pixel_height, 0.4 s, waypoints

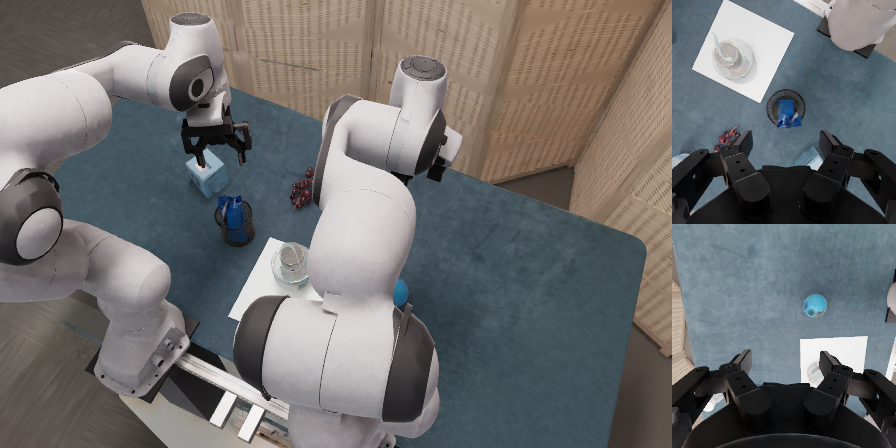R 133 941 640, 0 100 0, -43 0 -90, 76. L -243 989 746, 2 98 -21, -100 0 -9, 74. Camera 1249, 0 86 51, 100 0 0

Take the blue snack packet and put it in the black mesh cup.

done
